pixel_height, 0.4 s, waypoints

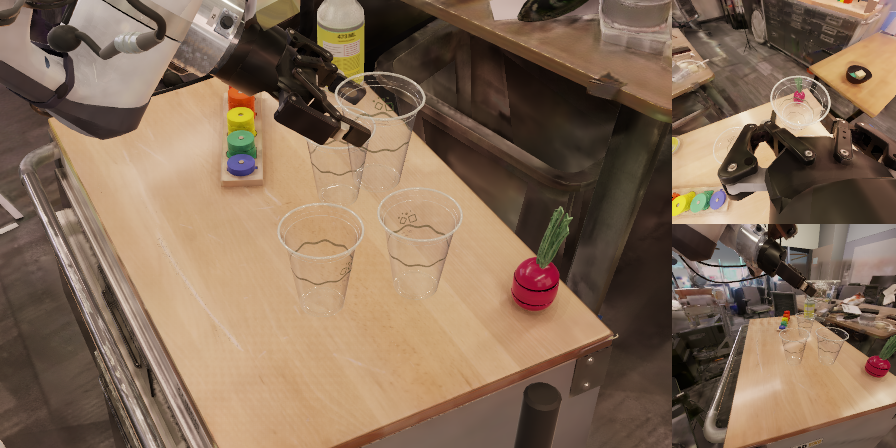R 25 595 895, 81 58 6, 5 2 -100, 75. Camera 819, 0 64 77, 100 0 0

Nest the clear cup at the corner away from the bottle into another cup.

R396126221498487499499
